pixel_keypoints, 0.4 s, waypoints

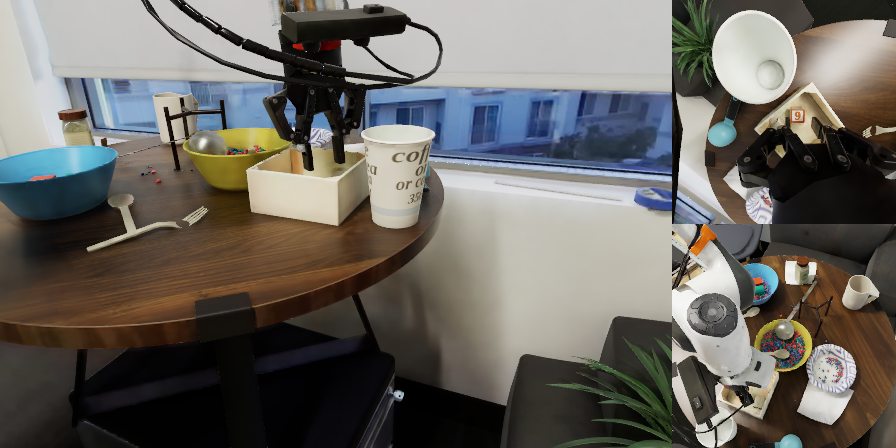R -17 -89 607, 10 92 37, -89 25 -39, 43. Camera 245, -2 -91 -42

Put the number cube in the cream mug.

R481308521510435518473448522
